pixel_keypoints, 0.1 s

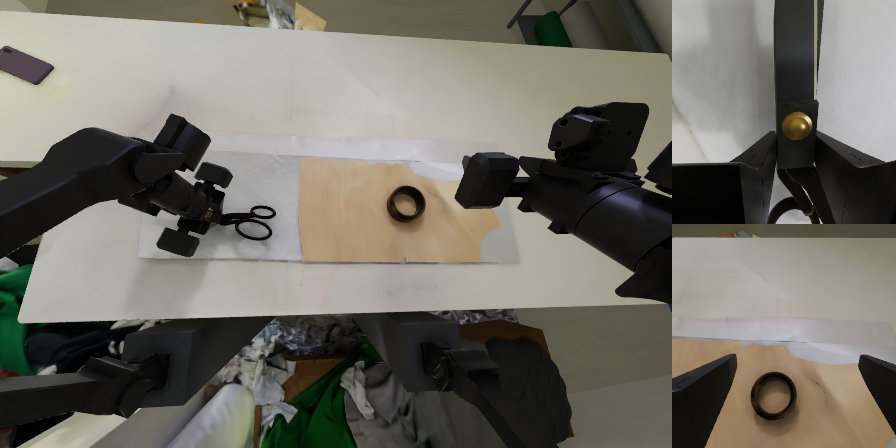R 235 -90 311, -9 -58 81, 100 -2 10, 86. L -277 -13 488, -7 27 96, 30 -91 28, 19. Camera 539, 7 -23 -97

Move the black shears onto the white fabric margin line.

R744469500626408500693409500 L342458500378483494372493505
